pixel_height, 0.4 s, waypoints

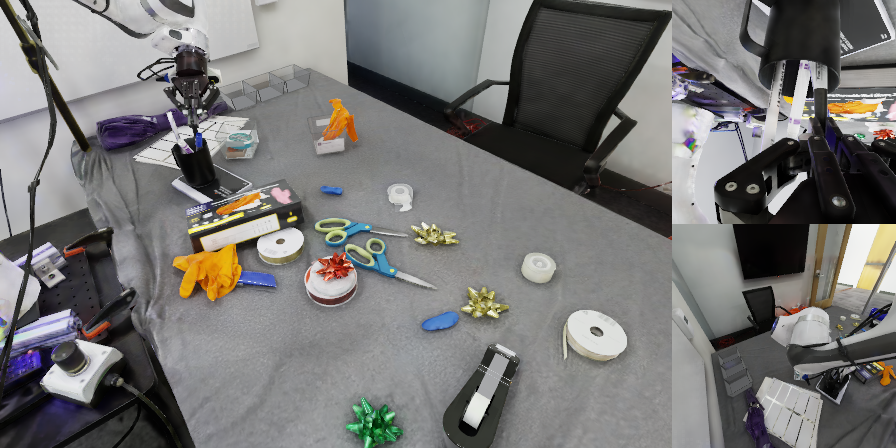R -373 415 866, 4 63 -78, 99 9 12, 10. Camera 590, -5 66 75, 100 7 0

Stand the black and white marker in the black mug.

R193122173501500500490
